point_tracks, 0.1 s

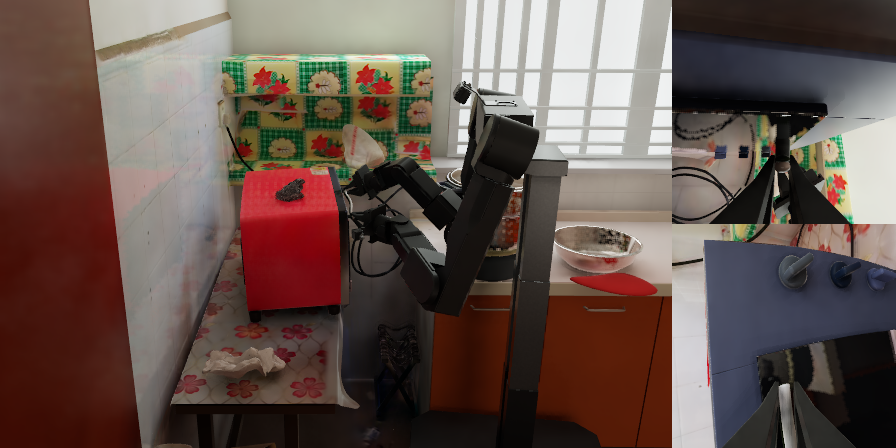R 35 -109 2191, -77 27 57, 45 87 20, 11. L 55 -23 1979, -73 -26 63, -2 -91 -41, 10. Camera 949, 0 -94 -34
0: (377.0, 178.6, 2.122)
1: (344.7, 185.8, 2.188)
2: (349.0, 194.4, 2.194)
10: (387.0, 227.0, 1.904)
11: (354.7, 211.4, 1.973)
12: (354.8, 220.9, 1.986)

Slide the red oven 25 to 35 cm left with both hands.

0: (374.3, 175.5, 2.104)
1: (341.0, 183.1, 2.164)
2: (343.5, 188.8, 2.168)
10: (394.1, 222.3, 1.902)
11: (363.0, 206.7, 1.975)
12: (363.1, 212.9, 1.984)
